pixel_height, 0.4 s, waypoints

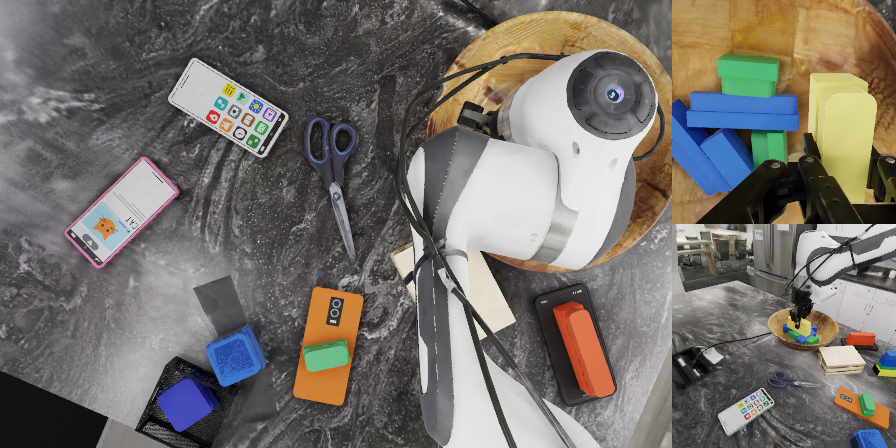R 209 835 98, 0 100 1, -93 0 38, 32. Camera 972, 0 100 -1, 100 0 0

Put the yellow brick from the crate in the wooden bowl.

R497116088499503501468
